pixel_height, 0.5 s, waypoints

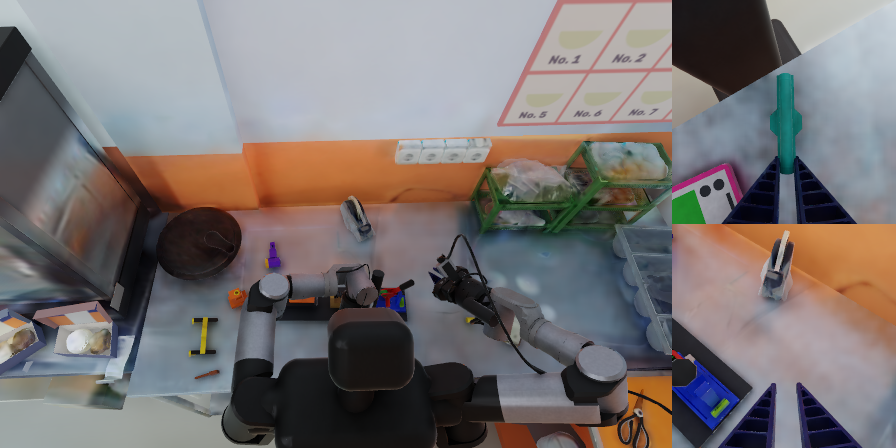R 316 1104 509, -42 58 70, 77 -19 61, 19. L 38 1266 302, -16 84 -51, -89 10 44, 13. Camera 1320, 1 85 53, 100 -1 0

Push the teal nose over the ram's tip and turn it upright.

R433271216 L349345099480535440487
